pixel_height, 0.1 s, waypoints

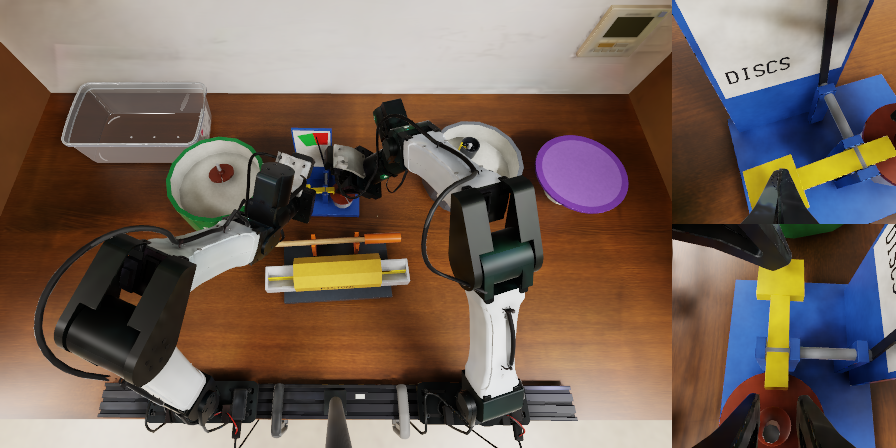R 11 710 392, -66 75 2, 0 -2 100, 20. L -76 703 384, 26 64 72, 94 -1 -33, 0. Camera 785, 0 92 39, 100 0 0

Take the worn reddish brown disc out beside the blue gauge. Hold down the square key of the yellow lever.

R342186075500500500480 L303189075501500500500
